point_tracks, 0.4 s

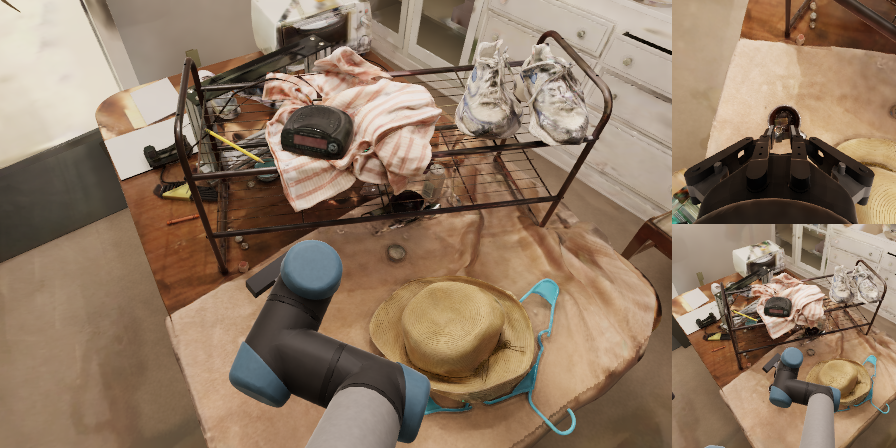R -79 190 780, -18 47 86, 73 -53 44, 23. Camera 872, 0 -64 -77
0: (299.2, 308.7, 0.677)
1: (283.1, 336.2, 0.771)
2: (301.4, 321.2, 0.790)

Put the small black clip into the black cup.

0: (295.8, 308.8, 0.702)
1: (285.6, 331.3, 0.802)
2: (293.9, 324.5, 0.810)
